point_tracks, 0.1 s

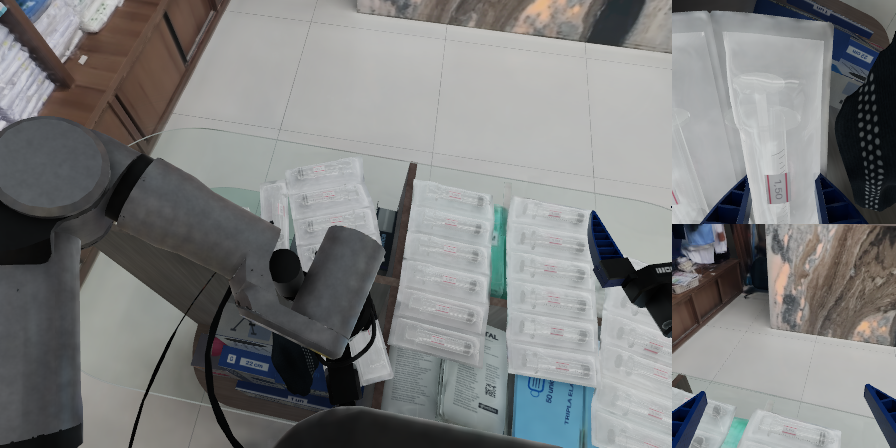R 381 -7 571, -9 -77 63, 99 -11 2, 102. L -8 160 711, -2 34 94, -97 21 -10, 36. Camera 730, 0 -41 -91
0: (693.2, 301.2, 0.495)
1: (589.4, 223.3, 0.570)
2: (684.1, 213.0, 0.572)
10: (331.7, 314.4, 0.598)
11: (313.2, 329.7, 0.709)
12: (347.9, 321.5, 0.714)

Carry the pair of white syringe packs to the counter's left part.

0: (692.3, 305.2, 0.495)
1: (587.0, 230.1, 0.571)
2: (676.2, 216.4, 0.574)
10: (331.4, 312.3, 0.587)
11: (314.9, 327.9, 0.697)
12: (345.4, 320.7, 0.702)
